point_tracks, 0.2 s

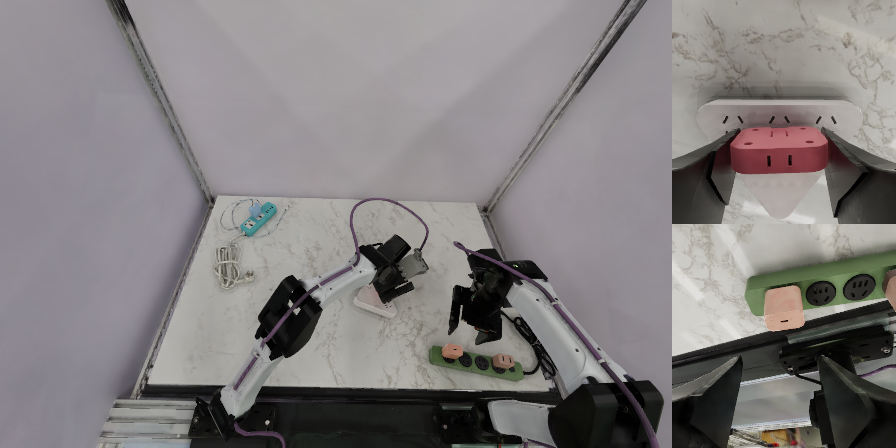R 331 281 721, -3 63 77, 93 30 -21, 64. L 155 202 878, 42 42 80, 31 76 -57, 65. Camera 876, 3 -62 -79
0: (485.0, 315.2, 0.628)
1: (447.9, 326.8, 0.730)
2: (481.4, 339.2, 0.713)
10: (373.3, 278.3, 0.782)
11: (391.2, 300.9, 0.854)
12: (380.0, 276.7, 0.902)

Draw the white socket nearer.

0: (485.1, 315.1, 0.628)
1: (448.0, 326.8, 0.730)
2: (481.4, 339.1, 0.713)
10: (375.8, 279.8, 0.775)
11: (391.5, 297.5, 0.856)
12: (386.0, 284.7, 0.882)
